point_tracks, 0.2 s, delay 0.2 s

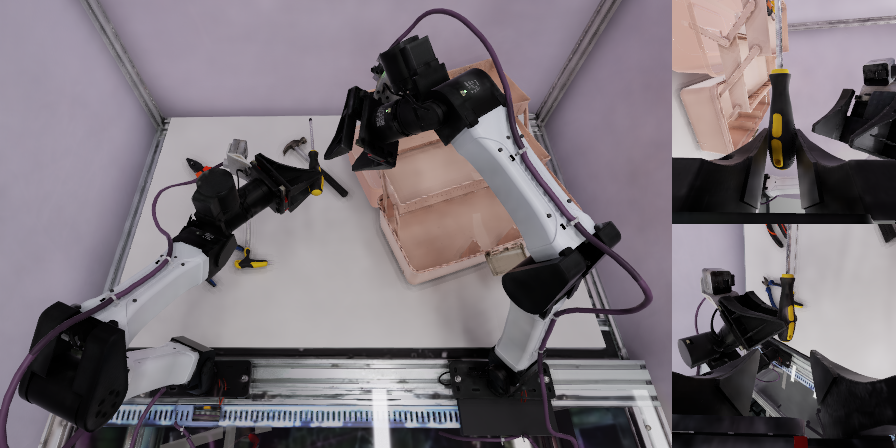R 14 -118 671, -61 5 79, 78 23 58, 59. L -46 -87 733, 71 -56 42, 12 -49 -86, 29. Camera 858, -2 -51 -86
0: (394.2, 141.9, 0.576)
1: (326.4, 149.1, 0.648)
2: (360.9, 164.0, 0.694)
10: (262.4, 213.0, 0.683)
11: (313.0, 170.5, 0.712)
12: (311.3, 185.8, 0.754)

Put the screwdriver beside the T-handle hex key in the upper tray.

0: (397.1, 139.2, 0.559)
1: (325.2, 144.0, 0.627)
2: (359.9, 159.3, 0.676)
10: (259.1, 212.9, 0.650)
11: (315.8, 172.0, 0.667)
12: (316.1, 177.1, 0.686)
